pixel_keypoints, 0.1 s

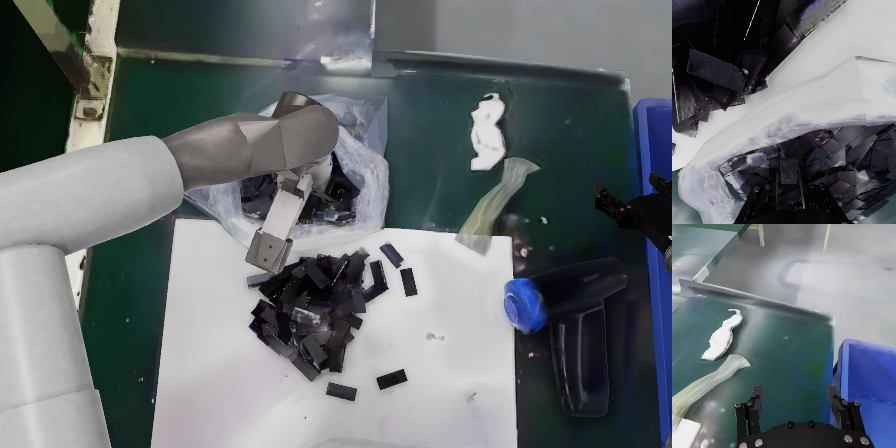R 393 -51 1003, -18 -58 80, 98 -19 8, 70. L -27 -46 1093, 5 19 98, -92 -39 12, 23. Camera 1051, 0 -30 -96

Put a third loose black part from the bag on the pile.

L475422502469446501493461502
